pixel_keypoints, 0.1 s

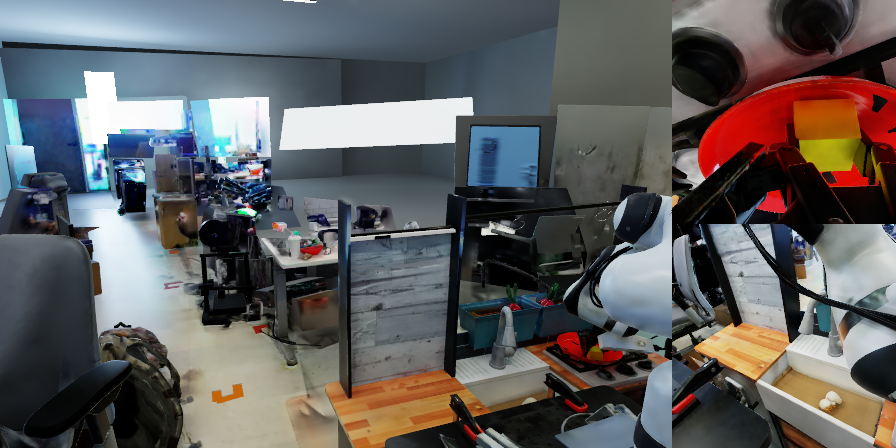R 812 405 1327, 4 77 64, -99 -4 12, 41. Camera 747, 0 -97 -23

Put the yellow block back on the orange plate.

R768655505758690507752689503
